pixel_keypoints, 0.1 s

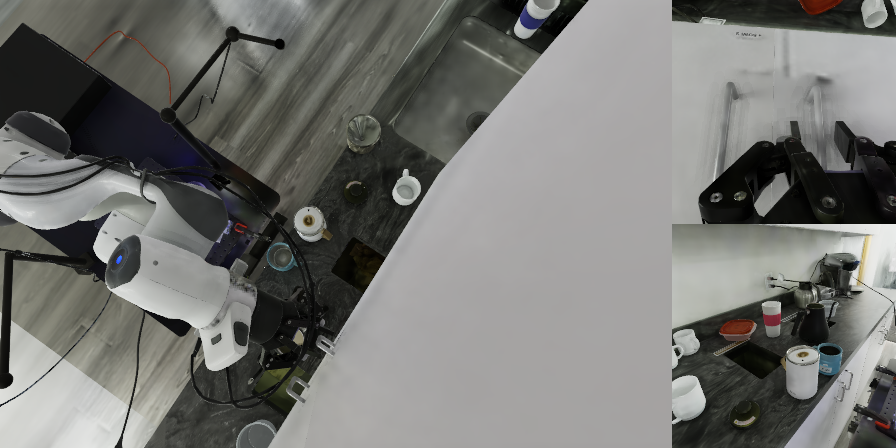R -27 199 698, 68 45 58, 47 -87 13, 38. Camera 1327, -1 -16 -99

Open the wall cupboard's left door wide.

R428639505481681507486665500
